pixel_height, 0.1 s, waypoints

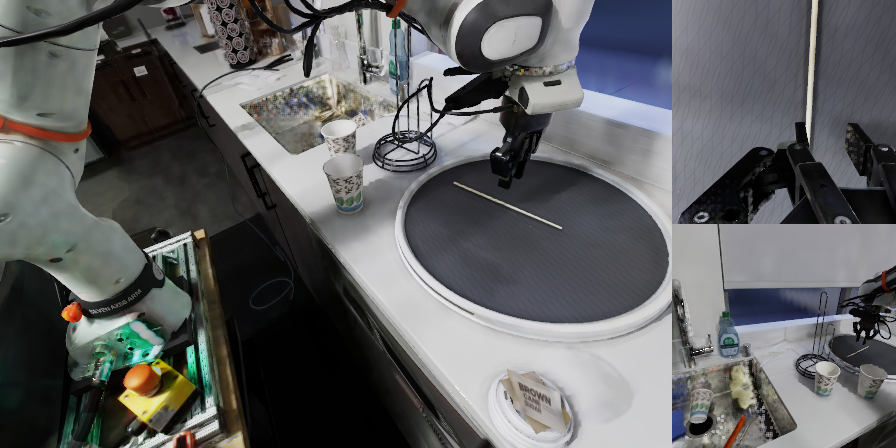R 262 401 504, 2 100 3, 77 -3 64, 31. Camera 676, -11 67 73, 99 16 0

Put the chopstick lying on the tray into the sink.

R511176276496503502501
